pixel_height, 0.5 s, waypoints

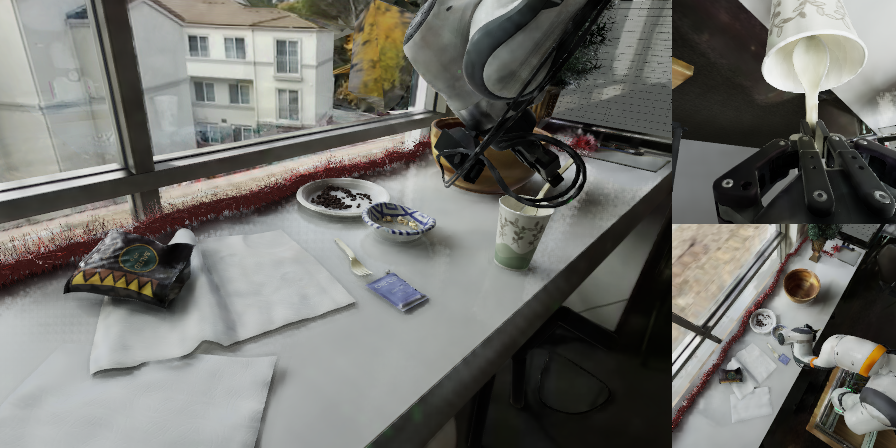R 366 218 628, 75 65 11, -11 -4 99, 10. Camera 384, 2 45 89, 100 -3 0

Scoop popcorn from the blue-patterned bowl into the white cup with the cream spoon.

R551171179497499498490
